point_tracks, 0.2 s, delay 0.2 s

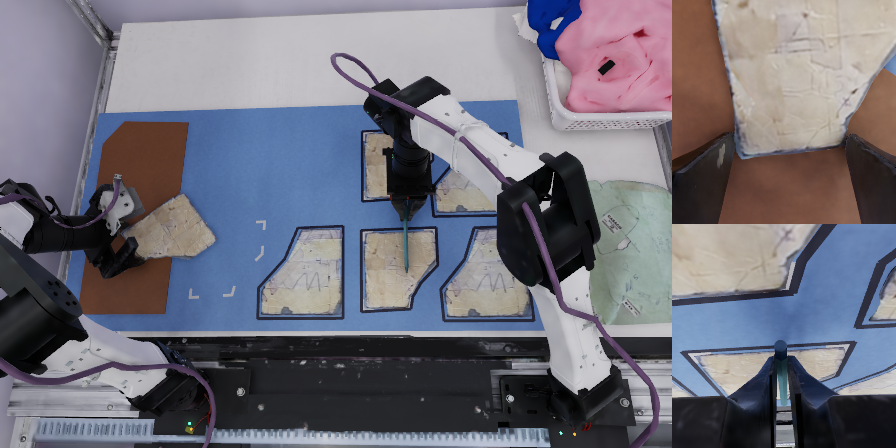R 126 -23 866, 6 45 89, 100 0 -7, 6. L -382 33 892, 55 -4 84, 52 80 -30, 77. Camera 849, -7 -33 -94
0: (410.8, 175.6, 0.759)
1: (398.1, 211.3, 0.867)
2: (412.8, 211.3, 0.865)
10: (65.6, 246.4, 0.792)
11: (141.5, 263.0, 0.877)
12: (121.2, 220.7, 0.907)

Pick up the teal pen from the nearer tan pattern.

0: (413.6, 173.1, 0.741)
1: (402.6, 210.6, 0.848)
2: (414.0, 210.6, 0.847)
10: (58.8, 241.0, 0.770)
11: (137.4, 254.0, 0.858)
12: (116.9, 212.9, 0.882)
